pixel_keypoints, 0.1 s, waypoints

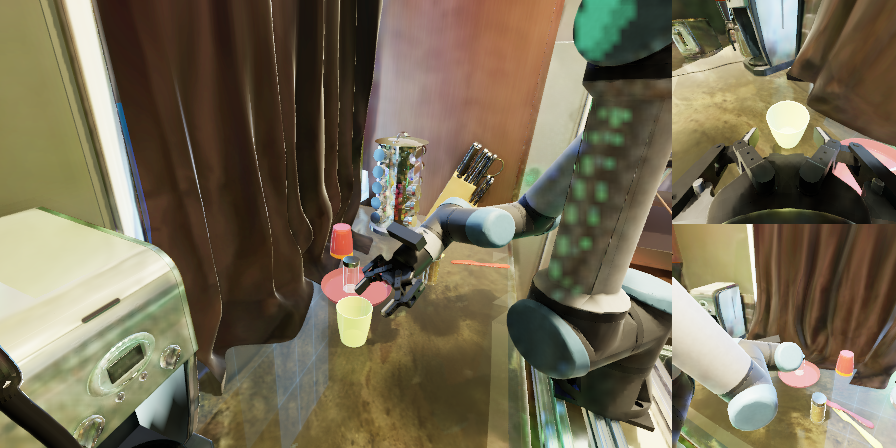R 74 164 694, -71 67 -20, -53 -32 79, 85. Camera 504, 1 -92 -39

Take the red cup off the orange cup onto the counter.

R578545503558622500526583507
